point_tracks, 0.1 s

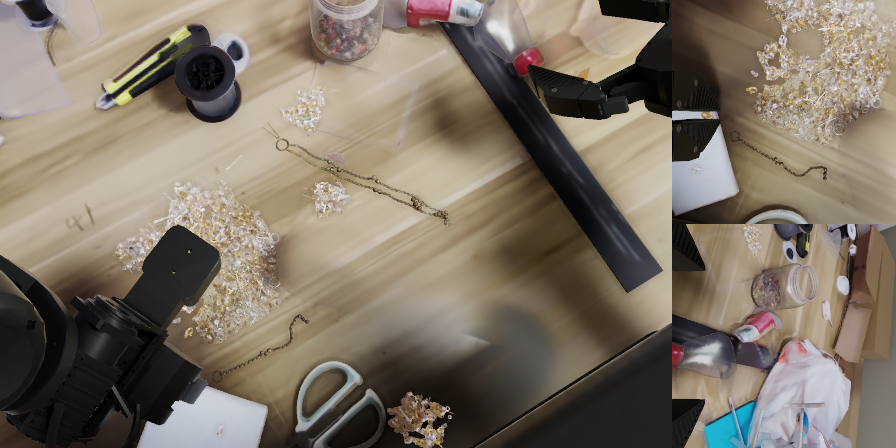R 223 -192 724, -58 -36 73, 68 -70 20, 108. L -158 152 715, 0 25 97, 82 55 -14, 7. Camera 779, 0 -26 -97
0: (661.1, 57.8, 0.636)
1: (514.1, 77.7, 0.711)
2: (591.9, -3.5, 0.736)
10: (149.7, 369.1, 0.599)
11: (190.2, 382.6, 0.713)
12: (169.1, 367.1, 0.717)

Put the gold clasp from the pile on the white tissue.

10: (149.4, 418.2, 0.601)
11: (187.5, 422.3, 0.716)
12: (171.9, 410.6, 0.719)
